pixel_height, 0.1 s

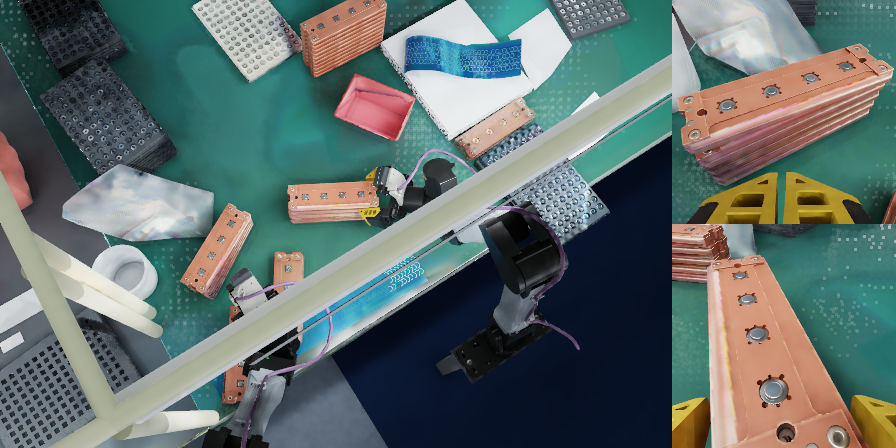R 67 1278 457, -91 34 22, 24 0 97, 68. L -194 1248 251, -55 42 72, 80 1 61, 0. Camera 1349, 0 96 29, 100 0 0

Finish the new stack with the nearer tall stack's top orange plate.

R367197067500499500524 L240286101
